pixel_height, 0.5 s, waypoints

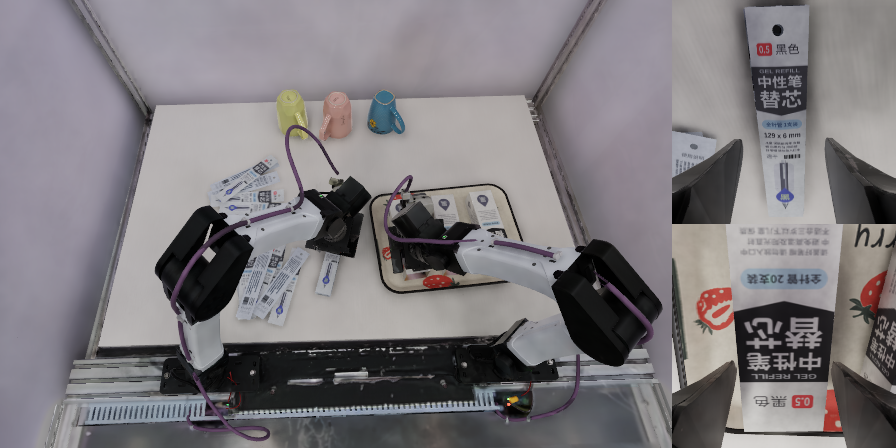R 167 871 356, -7 88 47, 99 -1 16, 73. L -18 872 383, 7 95 32, 97 1 -24, 59. Camera 907, -1 89 46, 100 1 0

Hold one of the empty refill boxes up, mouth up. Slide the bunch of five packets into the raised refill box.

R413259036500500500499 L334247038499500500501
